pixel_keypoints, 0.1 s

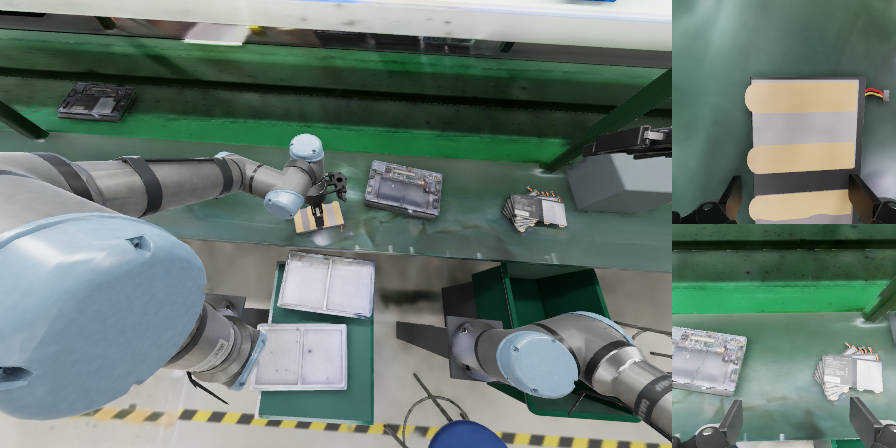R 499 -130 425, 4 -10 99, 100 7 -3, 88. L -64 -34 808, 1 45 89, 22 87 -45, 88. Camera 752, 1 -35 -93

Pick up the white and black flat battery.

L478459498
